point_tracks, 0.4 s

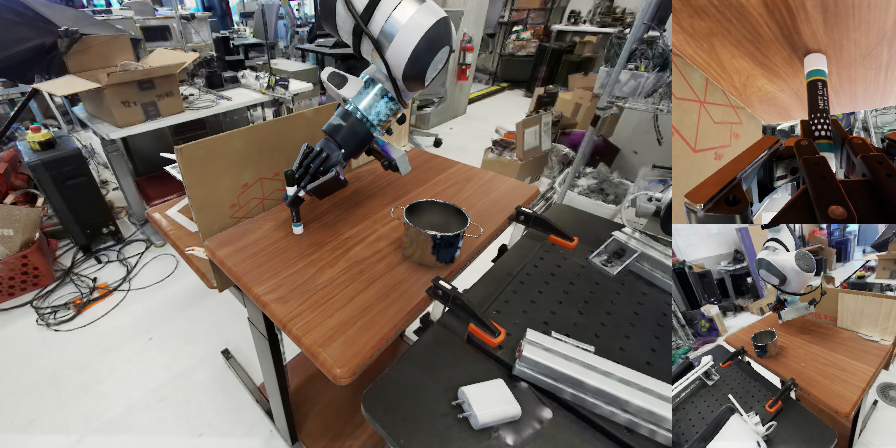R -71 -41 544, -65 74 15, 42 52 -75, 16. Camera 347, -2 -82 -58
0: (340.4, 143.0, 0.526)
1: (289.8, 194.4, 0.557)
2: (296.8, 204.4, 0.530)

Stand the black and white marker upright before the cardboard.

0: (335.1, 145.9, 0.527)
1: (284.9, 198.4, 0.549)
2: (288.8, 204.0, 0.534)
